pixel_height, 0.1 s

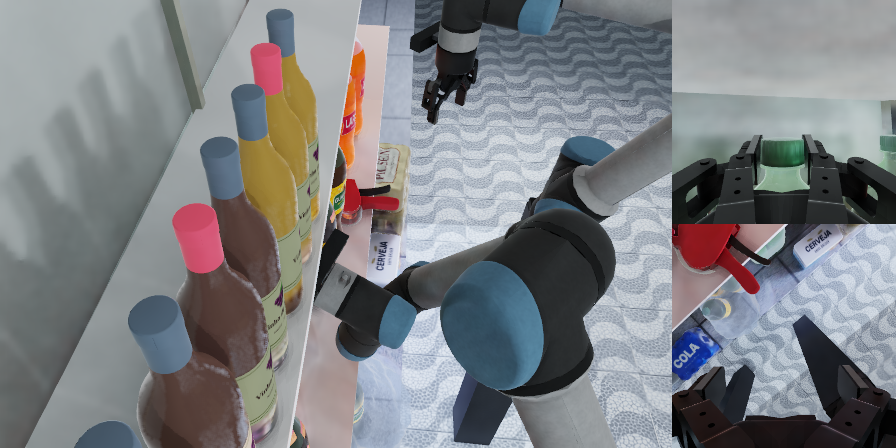R 232 674 955, 2 100 1, 72 -2 69, 85. L -153 644 578, -87 -27 41, 42 0 91, 30. Camera 982, 0 73 68, 100 0 0

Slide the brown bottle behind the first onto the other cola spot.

L245245340500496500470
